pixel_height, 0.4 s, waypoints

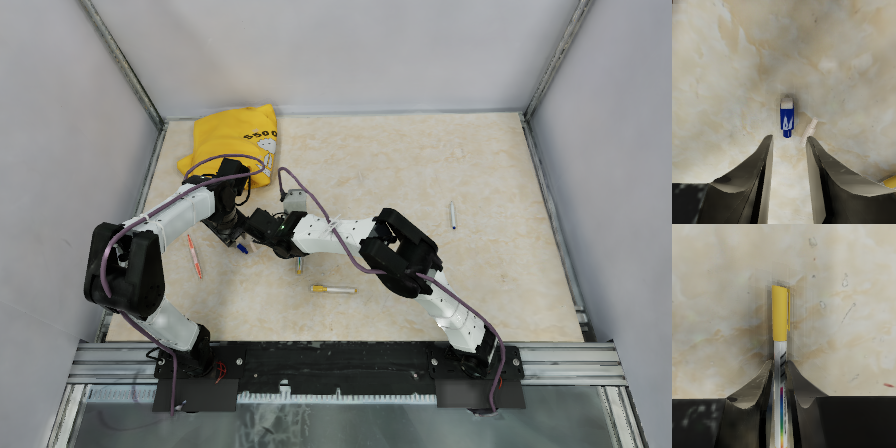R -141 923 479, 2 78 63, 100 -2 -1, 9. L -296 886 480, -25 94 23, 66 -1 75, 24. Camera 941, -4 86 50, 100 5 0

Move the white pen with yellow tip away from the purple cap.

R298243019500500501491 L236238055500500500501
